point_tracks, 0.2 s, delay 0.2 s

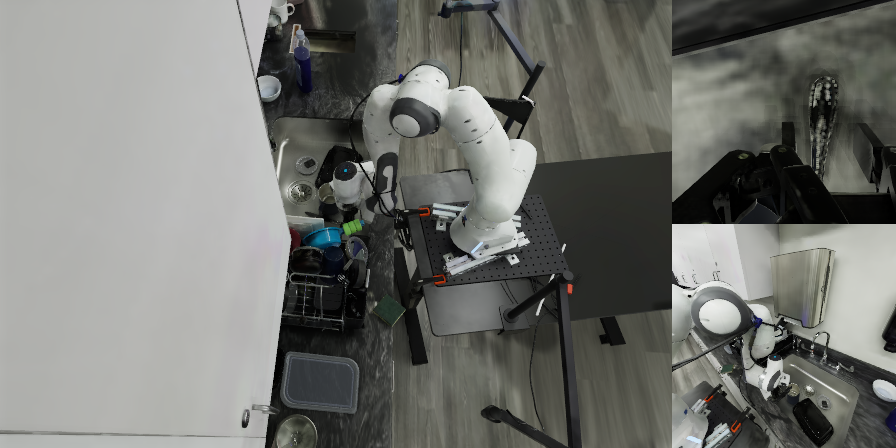R 53 -2 1632, 7 47 88, -32 85 -43, 42. Camera 1489, 0 -45 -89
0: (348.6, 207.6, 1.526)
1: (352.4, 216.6, 1.645)
2: (347.4, 230.5, 1.618)

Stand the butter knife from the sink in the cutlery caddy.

0: (349.5, 209.4, 1.536)
1: (353.0, 218.1, 1.655)
2: (347.7, 231.9, 1.629)
